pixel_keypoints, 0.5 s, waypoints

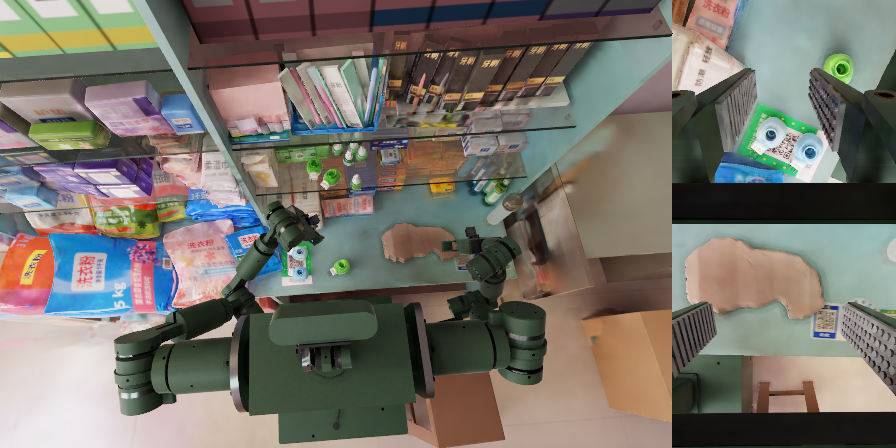R 405 65 1172, -2 3 100, 100 -10 2, 85. L -66 31 1236, 28 19 94, 48 82 -31, 39. Camera 1397, -2 -34 -94

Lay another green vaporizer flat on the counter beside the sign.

L469443450490454457475438456
